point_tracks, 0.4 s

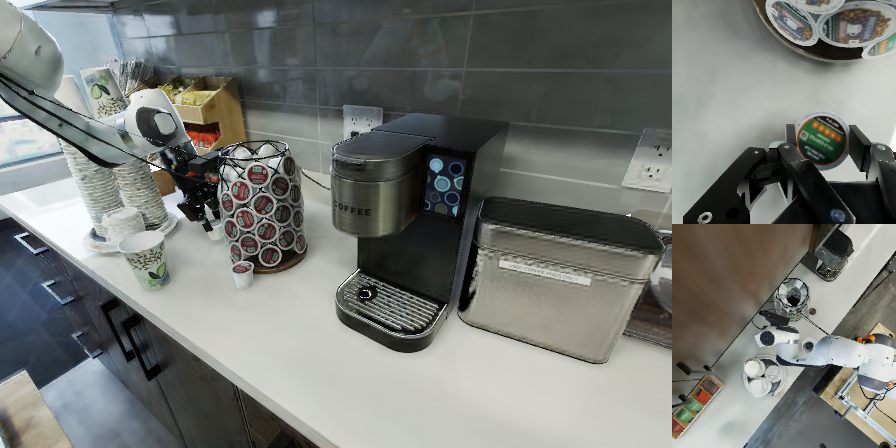R -329 -2 882, 32 87 38, -27 47 -84, 48. Camera 462, -3 -88 -47
0: (192.3, 182.4, 0.836)
1: (221.1, 217.4, 0.911)
2: (206.4, 229.2, 0.854)

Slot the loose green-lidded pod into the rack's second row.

0: (168.5, 156.3, 0.766)
1: (201.7, 194.9, 0.842)
2: (186.4, 205.2, 0.810)
